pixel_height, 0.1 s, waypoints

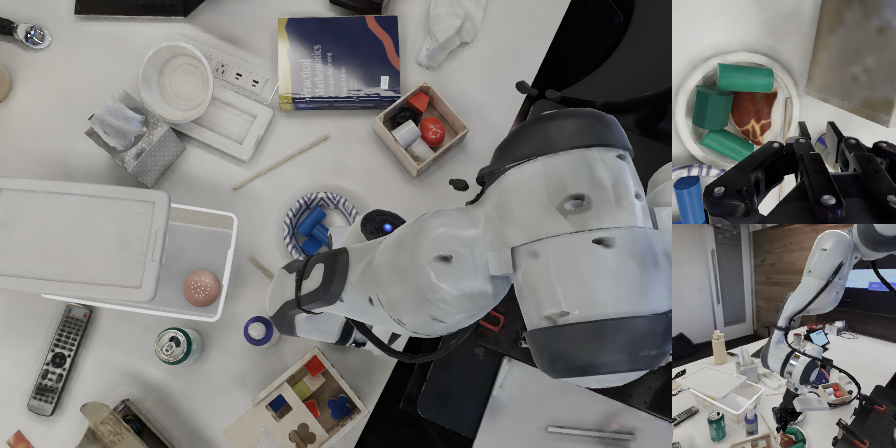R -10 1153 63, -22 93 -30, -61 -37 -70, 21. Camera 1264, 0 98 20, 100 0 0

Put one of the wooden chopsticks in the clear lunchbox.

R325323100501502501501
